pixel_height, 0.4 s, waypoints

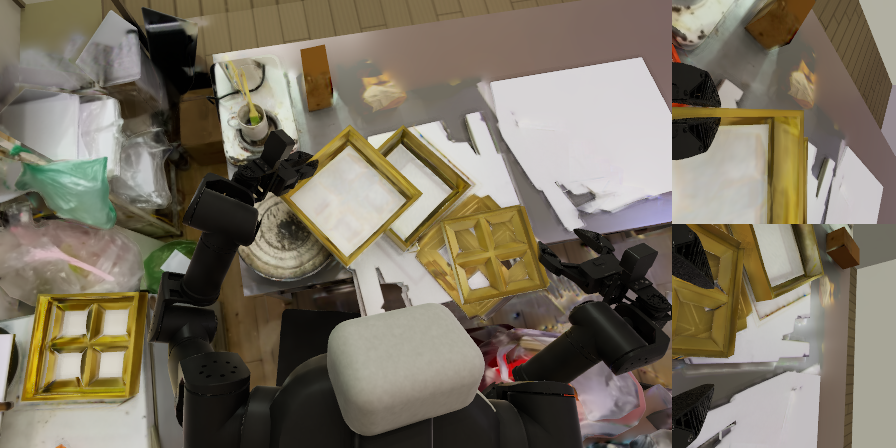R 527 904 192, -27 59 76, 95 2 32, 92. L -58 906 382, 55 65 53, 69 0 -72, 8. Camera 1102, 0 97 23, 100 0 0

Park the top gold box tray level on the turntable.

L292167198501500500492
